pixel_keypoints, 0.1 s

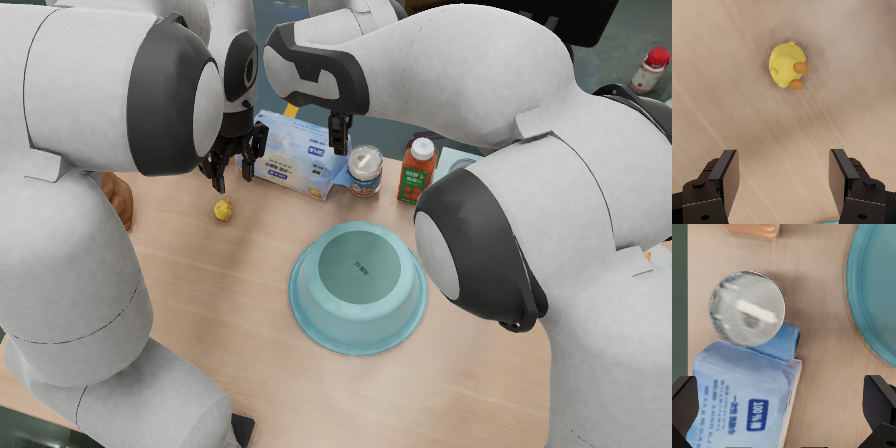R 17 -157 999, 4 53 85, -20 83 -52, 85. L -178 -80 1031, -7 75 66, 75 -40 53, 48. Camera 968, 0 -51 -86

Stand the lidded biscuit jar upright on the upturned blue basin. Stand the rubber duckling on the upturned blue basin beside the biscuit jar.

R514278528524320525518393523 L387347501410416508373438513
